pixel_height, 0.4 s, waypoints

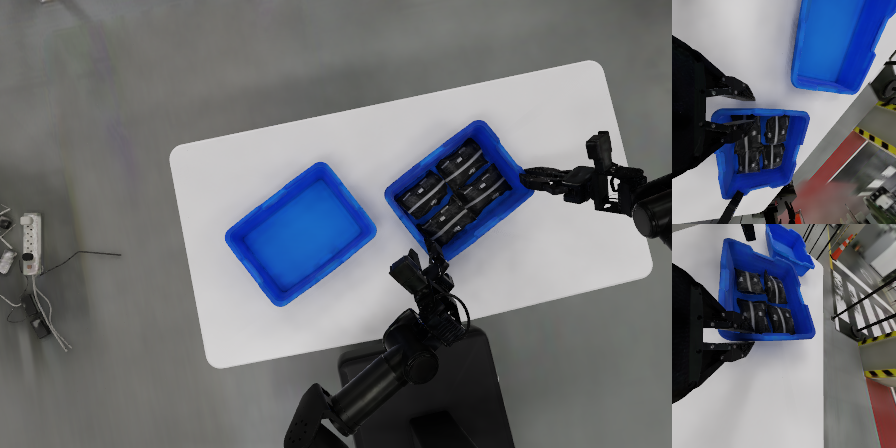R 475 1154 203, -59 76 27, 74 37 56, 17. L 205 1132 22, -1 80 59, 73 -40 56, 38. Camera 1233, 0 100 7, 100 0 0

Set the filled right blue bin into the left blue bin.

R527176079500500500483 L408227116486504504505
